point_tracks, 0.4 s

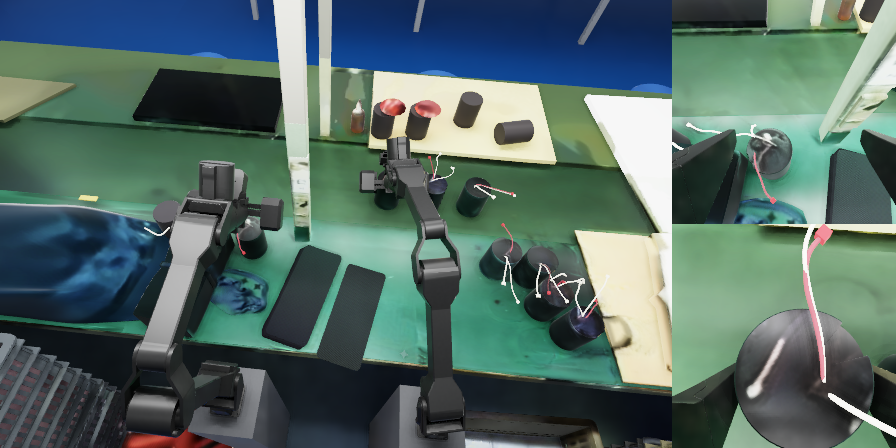R 155 -115 1126, -2 -4 100, 100 2 2, 72. L -192 -43 830, 7 -23 97, 99 11 -5, 86. Camera 934, 2 -55 -83
0: (396.7, 181.7, 1.006)
1: (373.5, 184.1, 1.125)
2: (405.2, 184.7, 1.127)
10: (226.8, 216.1, 0.714)
11: (270.6, 206.8, 0.828)
12: (222.1, 201.4, 0.833)

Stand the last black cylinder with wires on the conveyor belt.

0: (399.9, 184.7, 0.969)
1: (373.2, 186.9, 1.088)
2: (410.8, 187.6, 1.090)
10: (226.8, 216.3, 0.714)
11: (270.6, 206.8, 0.828)
12: (222.1, 201.5, 0.833)
